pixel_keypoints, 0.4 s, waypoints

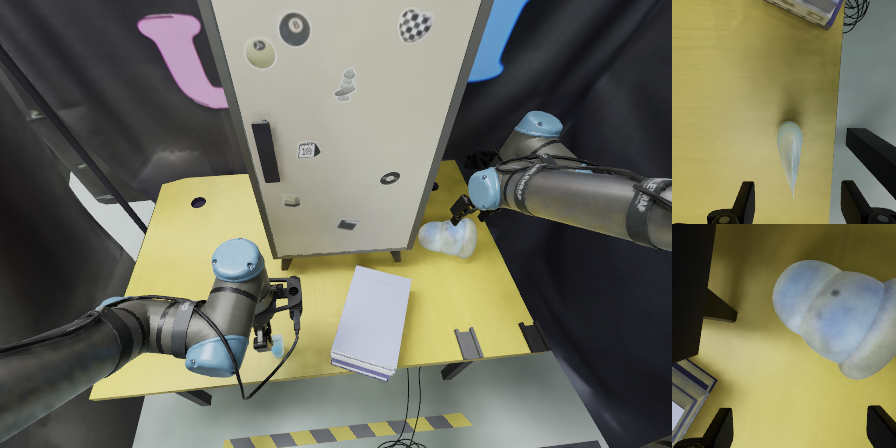R 358 -6 884, -18 62 77, 94 -12 32, 87. L -157 244 743, 1 62 78, 14 77 -62, 60. Camera 915, 0 -61 -79

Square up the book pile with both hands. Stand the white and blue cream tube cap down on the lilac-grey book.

R663417523622462528653467512 L422625499433686497432631502
